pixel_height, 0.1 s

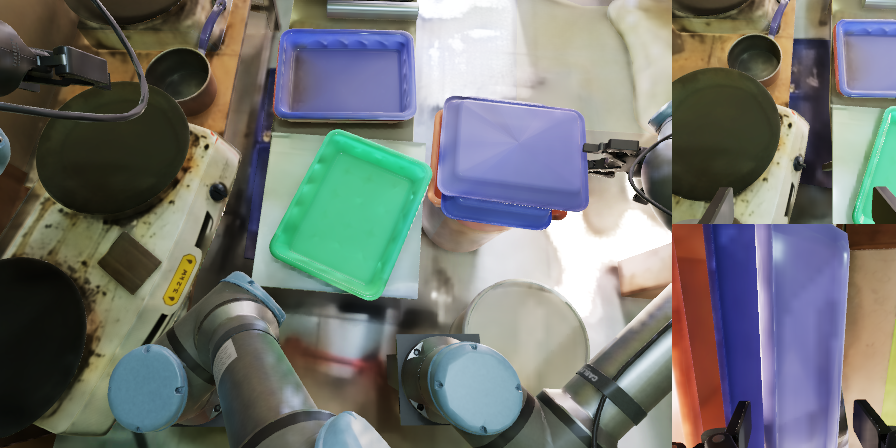R 582 904 473, -95 19 26, -18 -98 4, 70. L -341 416 327, 2 90 44, 100 -2 -1, 88. Camera 945, -2 95 31, 100 2 0

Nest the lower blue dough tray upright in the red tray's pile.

R579154044500500500501
